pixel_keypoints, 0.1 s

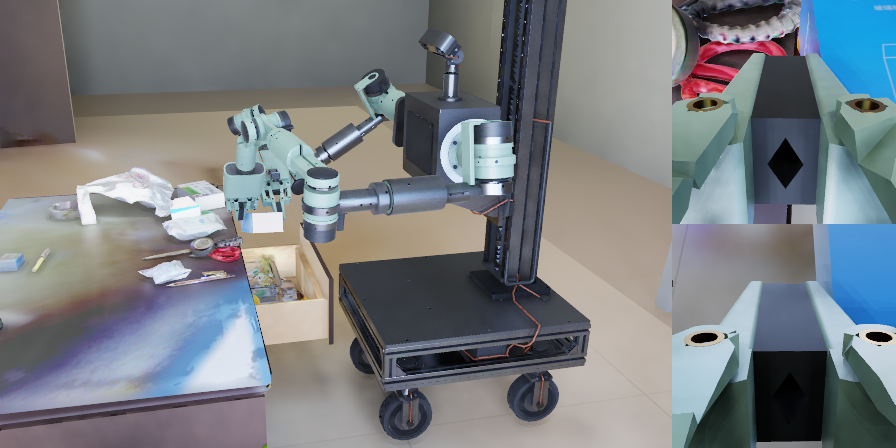R -151 -24 1823, 21 88 -42, -96 10 -26, 0. L -253 -26 1798, -17 55 82, 97 -6 25, 0. Base. Head 0 52. Camera 1241, 0 -94 -34

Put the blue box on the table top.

R431437476442495476435496476 L400453474402494476394495476 B500500500
